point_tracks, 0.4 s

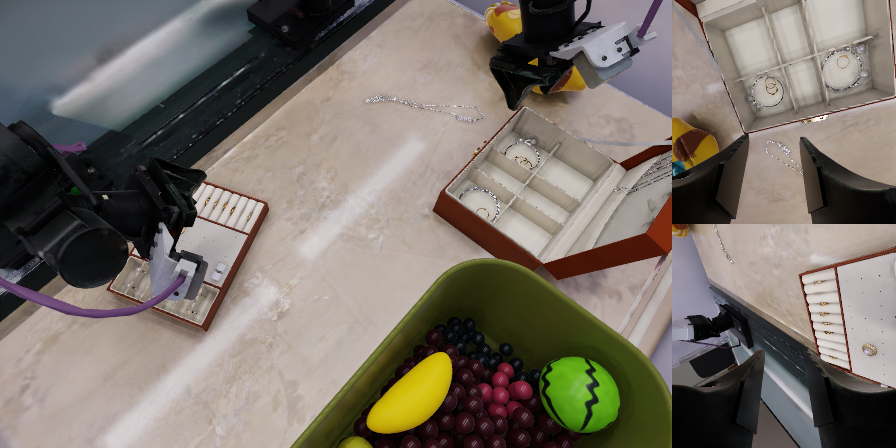R -184 -41 576, 64 -9 76, -46 75 48, 39. L 274 -180 616, 34 74 58, -86 49 -12, 50. Camera 622, 0 -45 -89
0: (97.6, 196.8, 0.485)
1: (201.7, 174.6, 0.562)
2: (187.6, 209.8, 0.590)
10: (525.4, 5.7, 0.546)
11: (512.9, 105.9, 0.611)
12: (553.7, 82.8, 0.620)

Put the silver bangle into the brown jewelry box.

0: (97.6, 196.9, 0.485)
1: (201.7, 174.3, 0.562)
2: (187.5, 210.0, 0.591)
10: (525.2, 7.1, 0.547)
11: (512.4, 106.9, 0.613)
12: (553.1, 83.9, 0.622)
